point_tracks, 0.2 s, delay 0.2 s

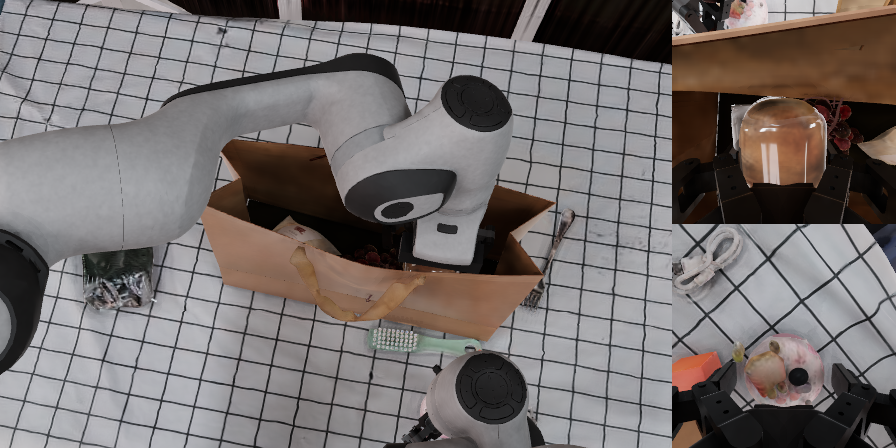R 150 260 1055, 0 30 95, -78 60 -19, 85. L 122 46 1000, -3 49 87, -99 -15 5, 60. Camera 1111, 0 -31 -95
0: (458.0, 405.3, 0.940)
1: (472.8, 387.8, 1.065)
2: (415.9, 436.8, 1.045)
10: (443.0, 213.3, 0.895)
11: (398.9, 254.4, 1.002)
12: (459.4, 263.9, 0.997)

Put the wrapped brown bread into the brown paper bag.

0: (458.3, 406.2, 0.938)
1: (473.0, 388.3, 1.063)
2: (415.9, 437.5, 1.042)
10: (446.9, 219.1, 0.910)
11: (404.2, 258.7, 1.018)
12: (463.8, 267.0, 1.013)
